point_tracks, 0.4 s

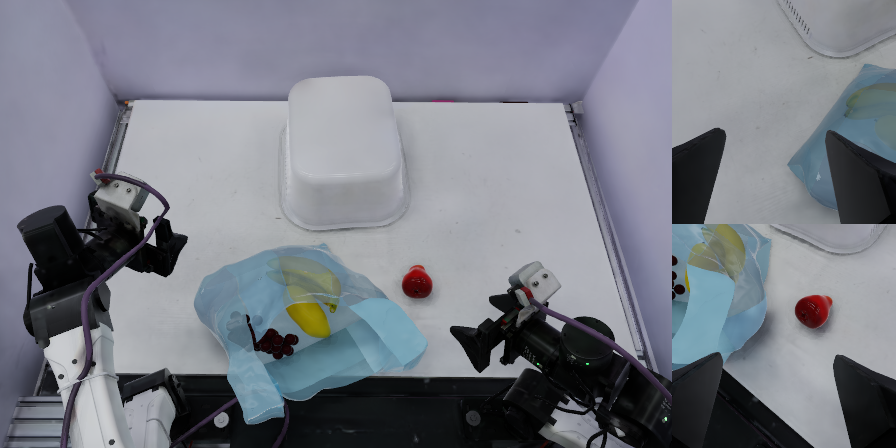R 216 139 788, -60 -45 66, 79 -48 38, 84. L -280 9 822, 38 -53 76, 91 34 -22, 73. Camera 974, -1 -51 -86
0: (544.6, 364.3, 0.708)
1: (453.1, 333.8, 0.768)
2: (499.6, 296.5, 0.807)
10: (107.2, 274.4, 0.731)
11: (185.7, 239.5, 0.812)
12: (137.1, 219.4, 0.832)

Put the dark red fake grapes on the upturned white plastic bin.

0: (501.3, 365.9, 0.735)
1: (413.0, 339.0, 0.779)
2: (456.2, 295.2, 0.820)
10: (107.2, 274.4, 0.731)
11: (185.5, 239.4, 0.812)
12: (137.3, 219.5, 0.832)
